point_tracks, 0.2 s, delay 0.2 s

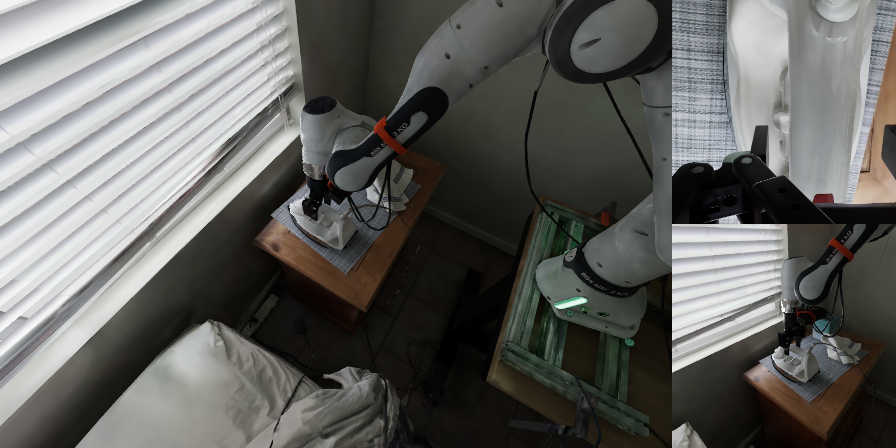R -45 -41 850, -4 59 81, -54 67 -51, 66. Camera 818, 0 -52 -86
0: (321.0, 181.9, 0.753)
1: (329.0, 201.2, 0.872)
2: (312.6, 219.7, 0.828)

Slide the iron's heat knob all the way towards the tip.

0: (325.3, 177.1, 0.788)
1: (324.0, 207.0, 0.889)
2: (309.3, 218.0, 0.823)
